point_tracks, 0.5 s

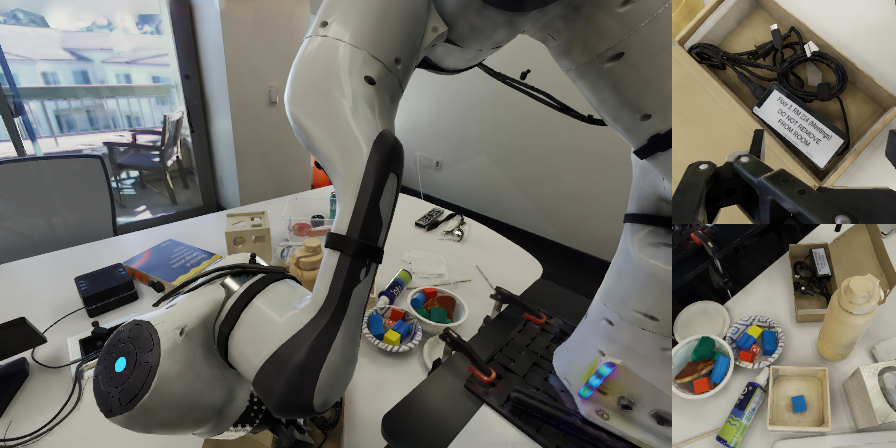R -74 298 523, 27 55 79, 65 51 -57, 87. Camera 631, 2 -89 -46
0: (254.9, 401.0, 0.428)
1: (271.8, 383.5, 0.554)
2: (309.9, 439.0, 0.493)

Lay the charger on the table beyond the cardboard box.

0: (289.5, 362.8, 0.473)
1: (307.7, 368.1, 0.589)
2: (321.6, 431.1, 0.505)
